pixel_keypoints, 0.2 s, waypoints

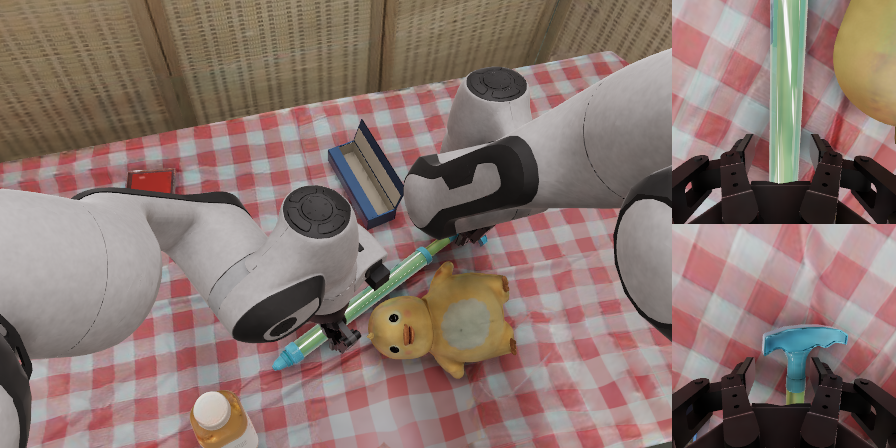R 186 2 978, 0 51 86, 64 66 -39, 50. L -19 153 888, 0 51 86, 64 66 -39, 50. Camera 867, 0 -51 -86

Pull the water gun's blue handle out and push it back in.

R632415454603463458633503459 L483586450502668454469612458
